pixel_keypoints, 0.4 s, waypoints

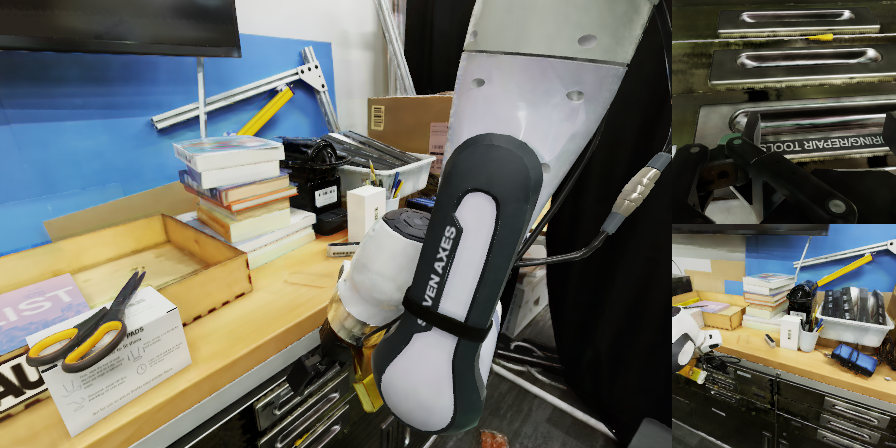R -28 256 547, -33 75 58, -72 20 -66, 84. Camera 332, -4 -93 -37

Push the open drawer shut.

R505666515503701517456749512
